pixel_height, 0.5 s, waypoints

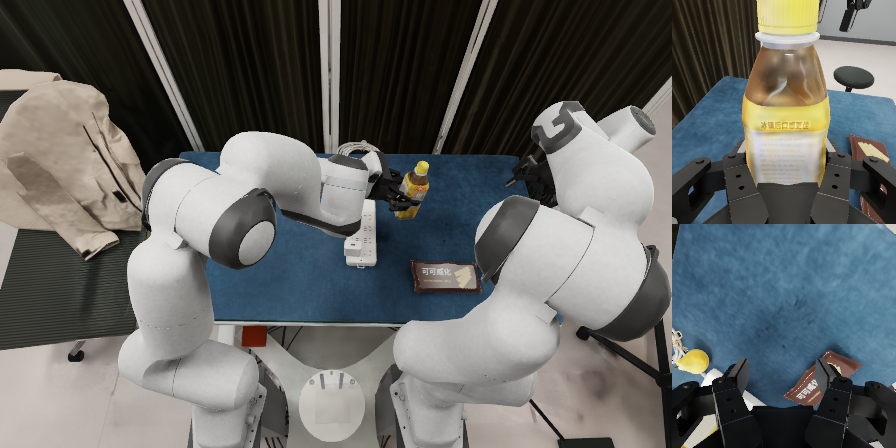R 478 868 592, -31 94 12, 50 28 -82, 60. L 214 919 632, 88 45 14, 18 -5 -98, 53. Camera 1118, 1 87 50, 100 -1 0

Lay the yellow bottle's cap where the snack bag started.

R521188269494510486499 L437199149506506489460
